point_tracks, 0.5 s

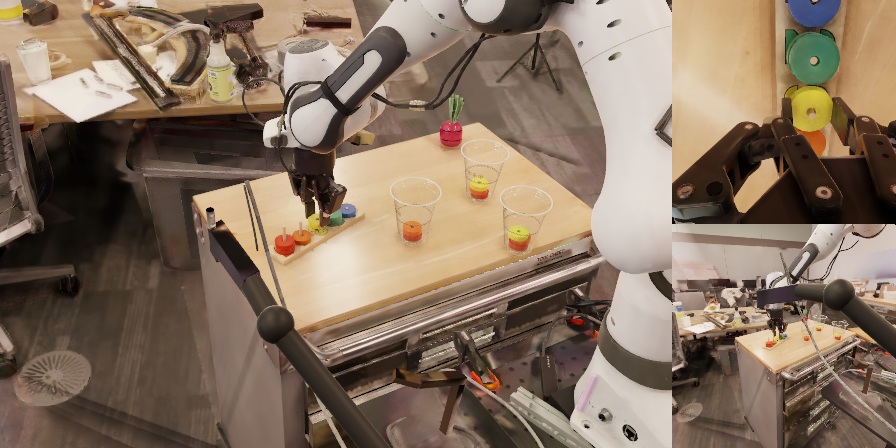R -35 -14 1485, 2 81 59, 71 40 -57, 36. Camera 913, 0 -80 -59
0: (315.2, 162.5, 1.415)
1: (307.0, 210.9, 1.501)
2: (327.8, 222.8, 1.469)

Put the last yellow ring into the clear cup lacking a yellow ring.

0: (324.8, 123.8, 1.362)
1: (316.4, 177.8, 1.444)
2: (334.0, 187.4, 1.417)
